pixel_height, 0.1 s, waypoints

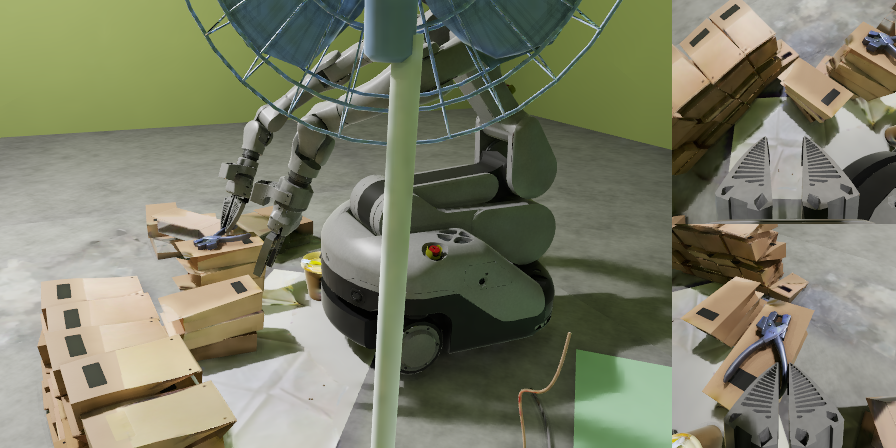R -366 681 1836, -31 87 -39, -79 0 61, 14. L -179 601 1343, -37 93 5, 29 7 95, 61. Camera 936, 0 34 94, 100 0 0

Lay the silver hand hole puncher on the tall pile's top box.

R227230246500498500517 L265266335500500500501
